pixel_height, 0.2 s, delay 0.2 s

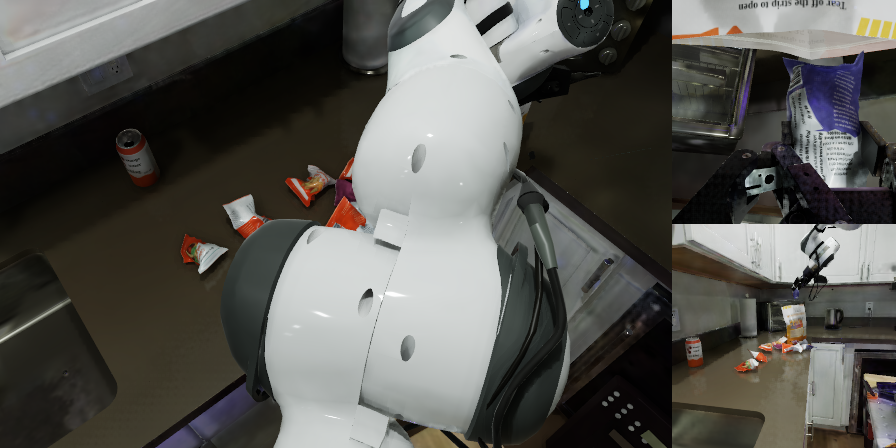R 217 555 735, -10 66 74, -98 7 -19, 50. Camera 911, 0 83 56, 100 0 0

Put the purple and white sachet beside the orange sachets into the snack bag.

R459034342500521500460
